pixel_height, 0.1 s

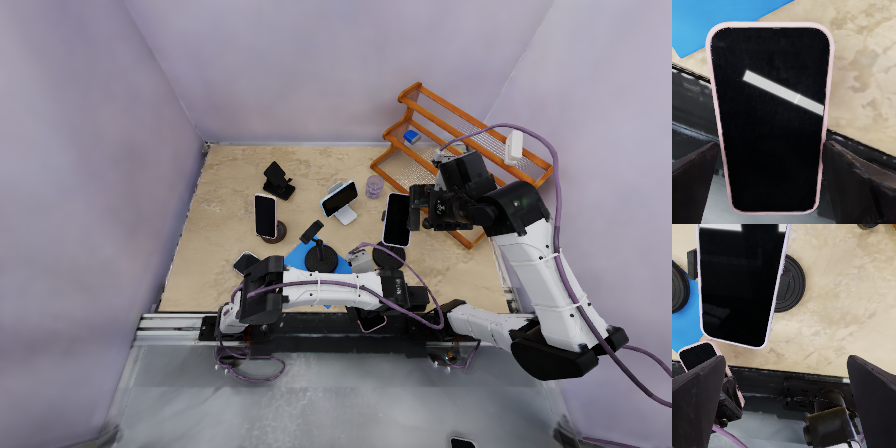R 228 564 318, -9 84 54, 100 7 6, 89. L 85 758 164, -17 92 35, 91 1 40, 75. Camera 855, 0 88 48, 100 -1 0

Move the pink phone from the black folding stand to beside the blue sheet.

R428222290500500500501 L363295081502501501460
